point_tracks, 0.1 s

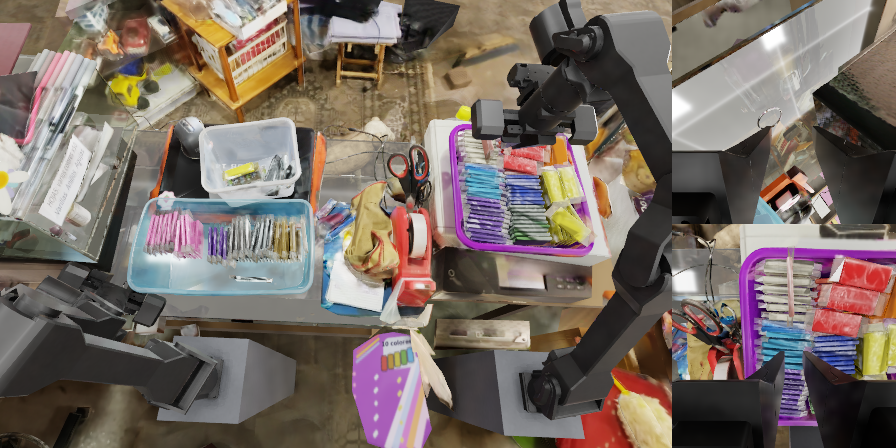R 308 -141 640, -3 26 96, 100 5 1, 15. L -454 120 764, -33 -24 91, -79 -47 -40, 34. Camera 790, 2 -38 -92
0: (551.0, 104.7, 0.525)
1: (500.6, 143.7, 0.640)
2: (520.3, 144.7, 0.640)
10: (106.1, 306.7, 0.654)
11: (107.1, 275.8, 0.753)
12: (133.6, 286.3, 0.775)

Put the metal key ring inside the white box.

0: (551.1, 104.6, 0.524)
1: (500.4, 143.5, 0.640)
2: (520.5, 144.6, 0.640)
10: (106.1, 306.8, 0.655)
11: (107.2, 276.0, 0.753)
12: (133.6, 286.4, 0.775)
